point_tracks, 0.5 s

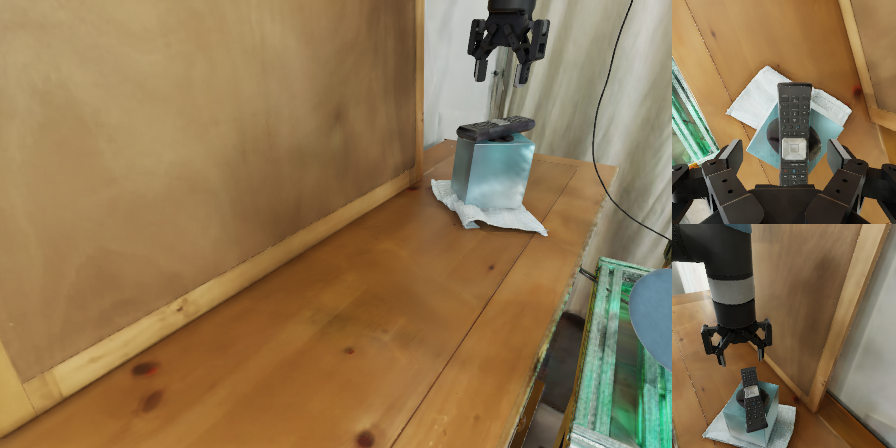R 290 -258 748, 0 90 44, -54 -37 75, 75. Camera 360, 0 -90 -44
0: (511.7, 2.6, 0.695)
1: (522.8, 81.9, 0.712)
2: (477.9, 76.0, 0.783)

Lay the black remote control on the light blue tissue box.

done
